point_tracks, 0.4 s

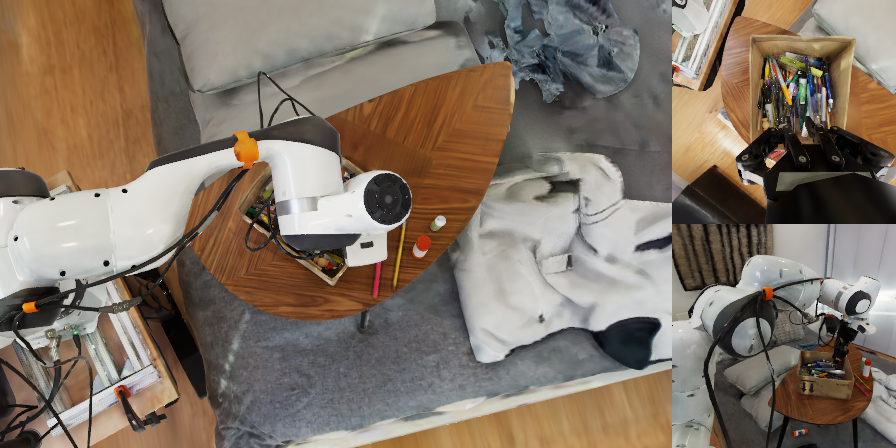R -5 -15 1169, -22 5 97, 56 -81 17, 25. Camera 1290, 0 -18 -98
0: (348.8, 211.2, 1.052)
1: (326.0, 226.1, 1.165)
2: (340.0, 205.8, 1.173)

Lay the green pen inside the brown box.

0: (352.1, 201.8, 1.009)
1: (323.5, 225.2, 1.121)
2: (349.2, 188.0, 1.132)
